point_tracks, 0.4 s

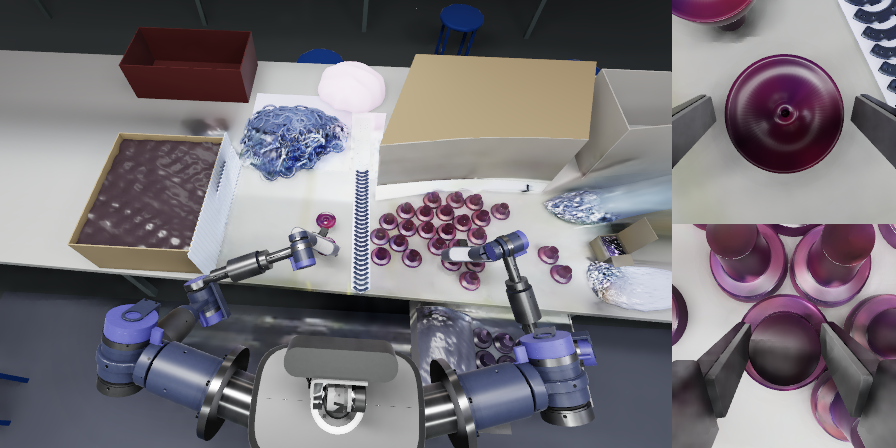R 436 121 1368, -4 14 99, 100 2 4, 42. L -41 78 1399, 23 13 96, 88 39 -26, 89. Camera 1314, 1 -50 -87
0: (467.7, 255.1, 1.249)
1: (446.6, 256.9, 1.366)
2: (463.3, 257.2, 1.369)
10: (316.1, 242.1, 1.284)
11: (338.0, 250.8, 1.385)
12: (312.5, 239.0, 1.414)

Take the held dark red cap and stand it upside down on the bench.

0: (458.2, 244.0, 1.201)
1: (431.8, 244.2, 1.307)
2: (436.4, 245.3, 1.315)
10: (301.4, 235.1, 1.258)
11: (334.2, 240.6, 1.327)
12: (309.8, 236.8, 1.388)
